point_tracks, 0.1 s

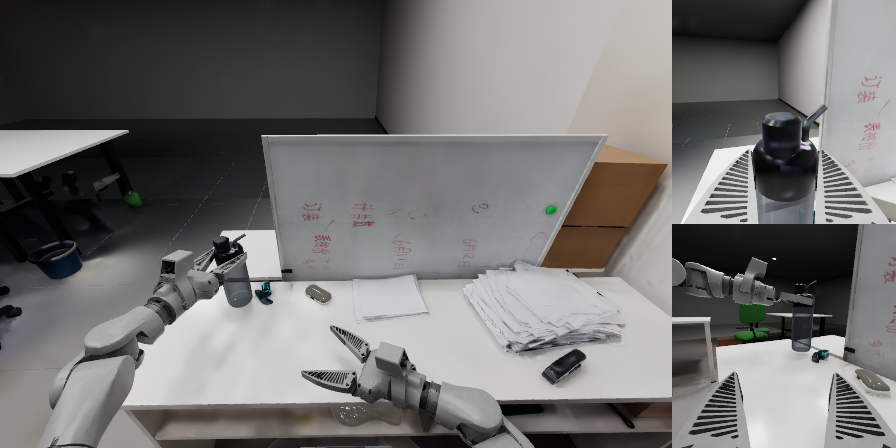R -37 300 645, -88 -15 46, 47 -48 74, 119. L -302 87 767, 23 -38 90, 97 13 -20, 83. Base. Camera 686, 0 -85 -53
0: (367.5, 370.2, 0.590)
1: (304.3, 376.4, 0.593)
2: (334.5, 328.0, 0.697)
10: (200.3, 278.2, 0.660)
11: (245.6, 257.4, 0.757)
12: (213.3, 252.0, 0.777)
base: (0.000, 0.000, 0.000)

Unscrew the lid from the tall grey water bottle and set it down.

0: (367.5, 370.2, 0.590)
1: (304.4, 376.3, 0.593)
2: (334.5, 328.0, 0.697)
10: (198.5, 275.5, 0.653)
11: (237.8, 253.6, 0.754)
12: (218.0, 250.3, 0.766)
